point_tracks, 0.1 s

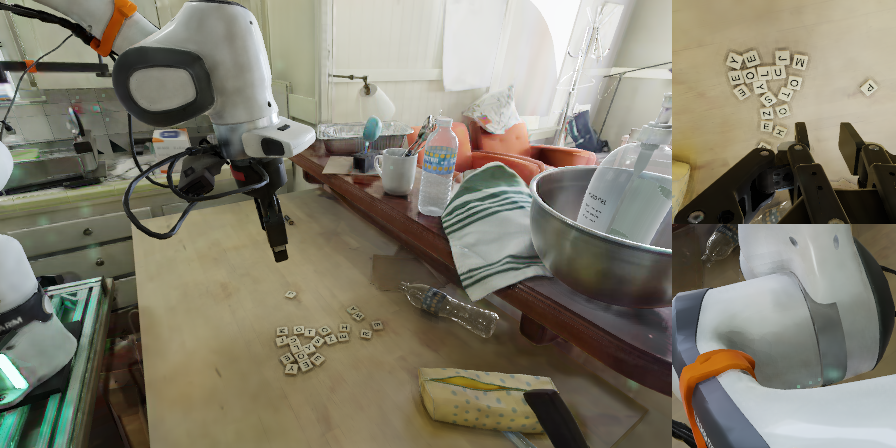R -94 42 565, 13 86 49, -32 -43 84, 29. Camera 472, 1 -89 -45
0: (261.7, 182.7, 0.506)
1: (281.8, 257.1, 0.544)
2: (276.5, 242.2, 0.586)

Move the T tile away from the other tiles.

0: (291.5, 218.0, 0.534)
1: (299.0, 289.8, 0.565)
2: (300.5, 272.7, 0.610)
